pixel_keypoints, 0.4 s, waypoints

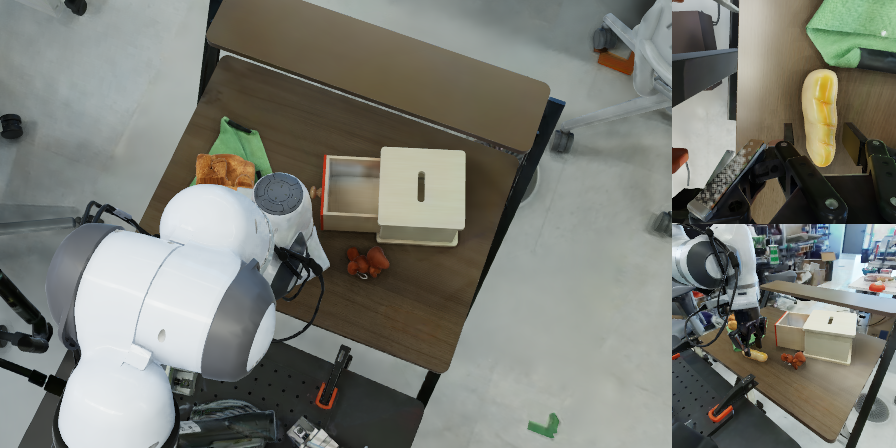R -79 71 1421, -1 33 94, 25 -91 32, 50. Camera 1412, 0 -31 -95

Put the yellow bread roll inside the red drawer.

R453528516453582516459532514
